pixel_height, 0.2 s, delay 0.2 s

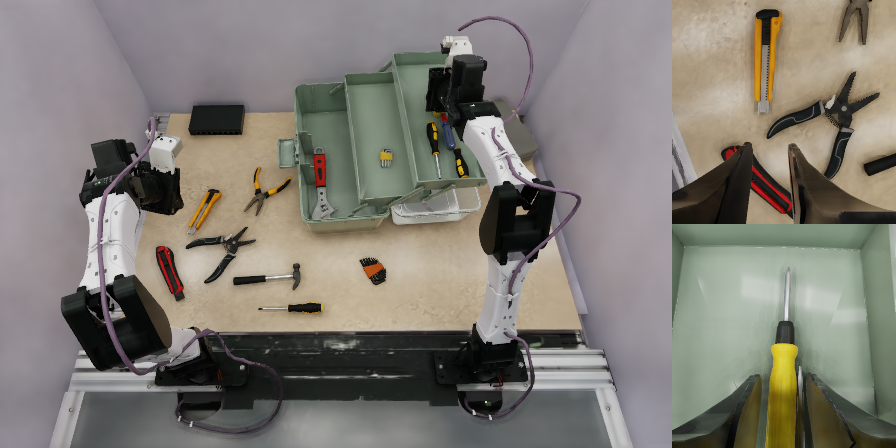R 253 736 775, -9 42 90, 100 2 10, 32. L -366 788 495, 16 77 61, 97 0 -26, 28. Camera 972, 0 88 48, 100 0 0

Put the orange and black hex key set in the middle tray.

R442074322503500500507 L174201184500500500501
